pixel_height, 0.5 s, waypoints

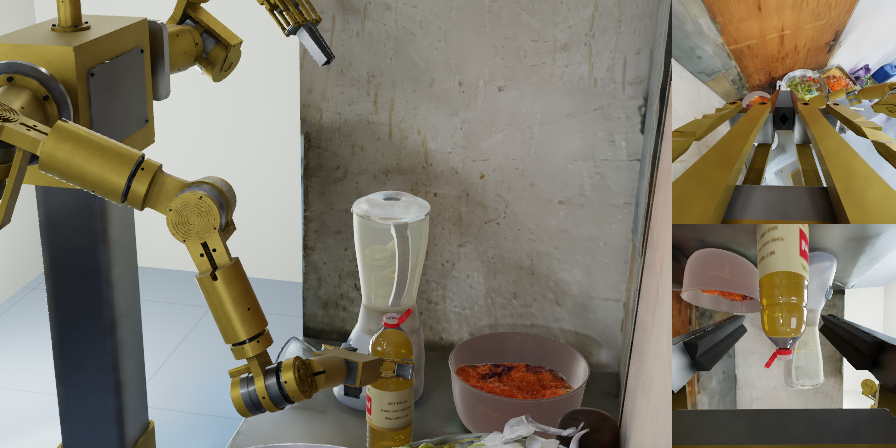R 80 845 1586, 36 37 86, -92 -1 39, 90. L -22 346 1740, 55 70 -46, -64 0 -77, 0. Camera 1060, 0 35 94, 100 0 0

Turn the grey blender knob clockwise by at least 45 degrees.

R375358236500500500501 L324057711500499501500
